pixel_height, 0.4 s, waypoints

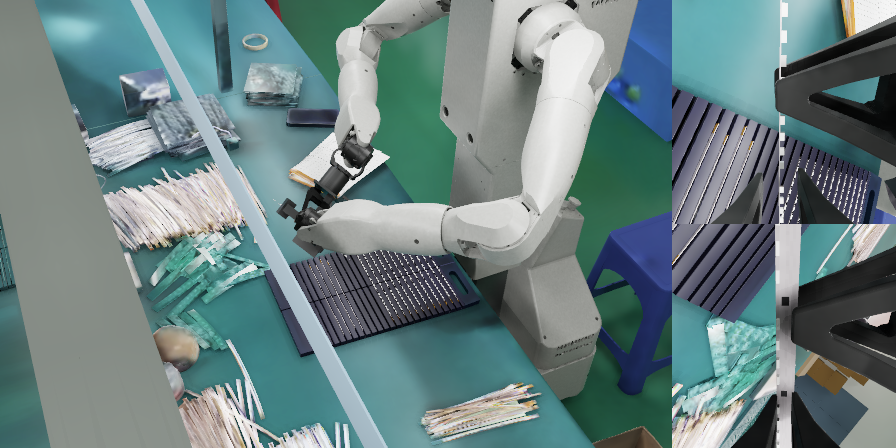R -78 1406 1529, -61 54 -58, -4 -75 -66, 8. L -40 1422 1487, 5 76 65, 61 -54 58, 21. Camera 1556, 0 68 73, 100 0 0

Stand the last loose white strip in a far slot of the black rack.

R304219151500500500493 L318234138501501501501
